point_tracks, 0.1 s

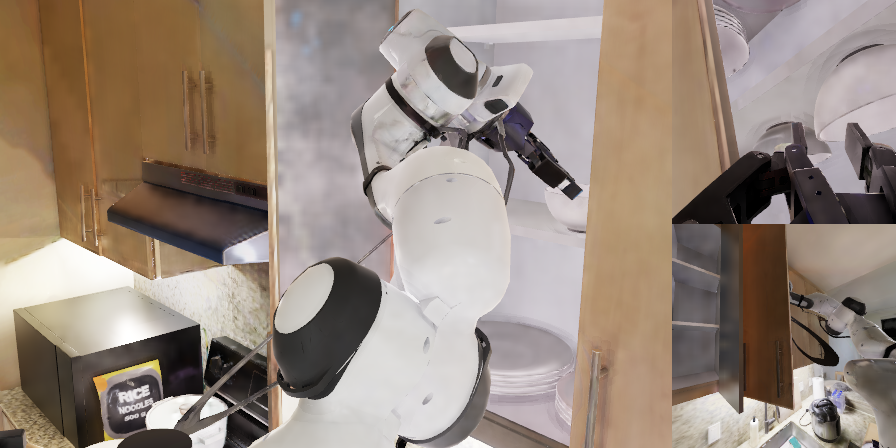R 343 -58 979, 76 60 24, 6 -44 90, 34. Camera 545, 0 -98 -21
0: (512.2, 132.6, 0.950)
1: (573.7, 191.7, 0.955)
2: (564.4, 177.7, 1.003)

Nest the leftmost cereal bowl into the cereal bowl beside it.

0: (514.0, 130.0, 0.954)
1: (576.1, 188.7, 0.955)
2: (569.0, 174.3, 1.002)
